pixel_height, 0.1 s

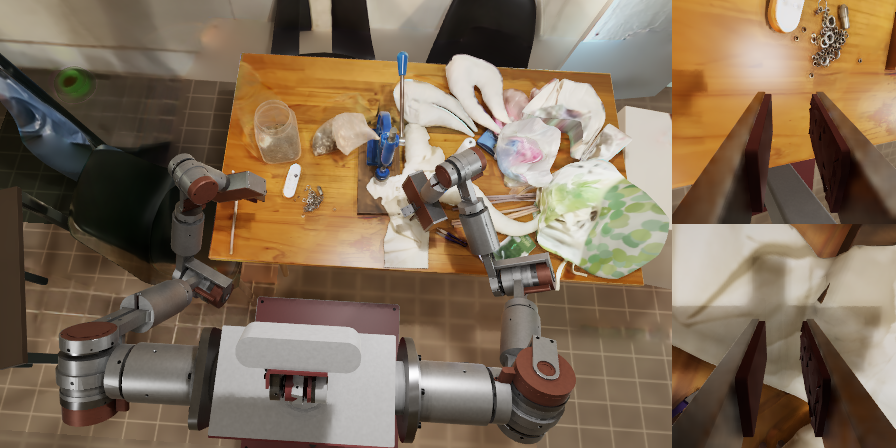R 227 1233 439, -11 99 2, -40 -6 91, 16. L -223 1143 457, 40 91 12, 92 -40 -2, 18. Camera 1312, 0 95 32, 100 0 0

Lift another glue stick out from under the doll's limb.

R441219031496523489499 L258198169500500500499
